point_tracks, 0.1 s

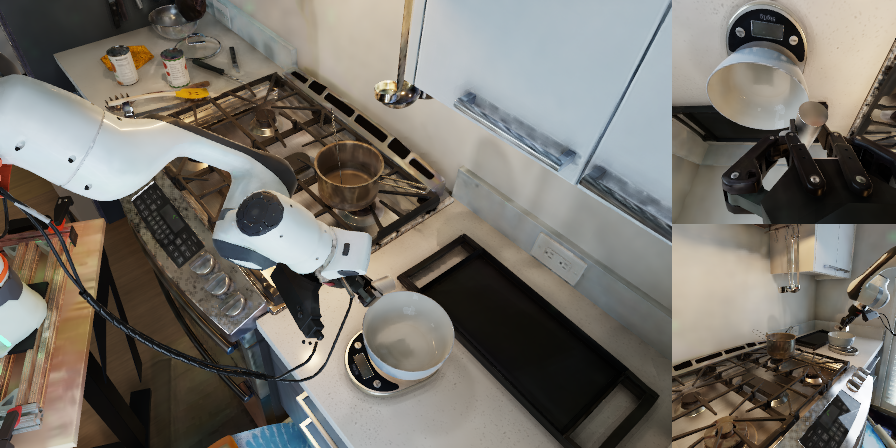R 67 124 916, 50 41 76, -47 -61 64, 31. Camera 940, 1 -67 -74
0: (340.0, 267.9, 0.825)
1: (378.7, 298.8, 0.900)
2: (364.7, 279.9, 0.933)

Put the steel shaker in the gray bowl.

0: (370.3, 292.9, 0.819)
1: (399.1, 314.7, 0.909)
2: (393.1, 306.9, 0.921)
